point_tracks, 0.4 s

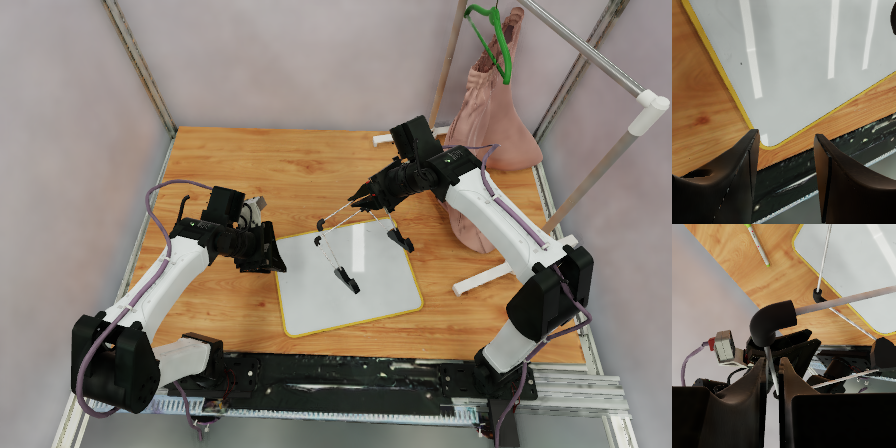R 45 -52 852, -54 12 84, 48 86 19, 3. L -140 95 916, 49 18 85, 87 -18 -46, 38. Camera 963, -1 -53 -85
0: (394.8, 188.2, 0.752)
1: (354.7, 194.4, 0.850)
2: (359.9, 204.0, 0.854)
10: (237.0, 261.0, 0.814)
11: (284.4, 264.4, 0.903)
12: (264.0, 267.9, 0.930)

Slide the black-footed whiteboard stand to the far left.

0: (385.3, 209.9, 0.792)
1: (345.3, 214.4, 0.885)
2: (350.0, 221.8, 0.890)
10: (249.5, 257.7, 0.749)
11: (291.4, 263.8, 0.851)
12: (267.7, 257.9, 0.872)
